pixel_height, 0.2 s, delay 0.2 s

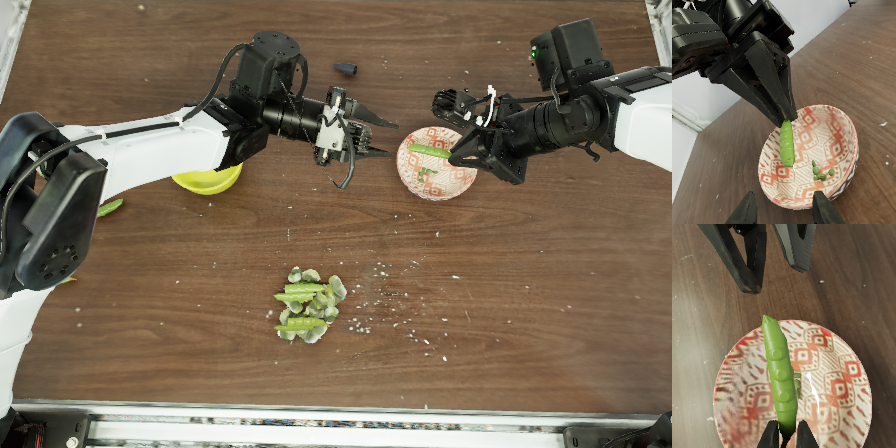R 165 637 345, -62 77 14, 28 5 96, 9. L 63 624 365, 96 24 -12, -24 58 -78, 31. Camera 726, -1 93 36, 100 1 0

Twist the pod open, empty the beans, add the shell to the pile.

R459156089500500500497 L403145096565518490493
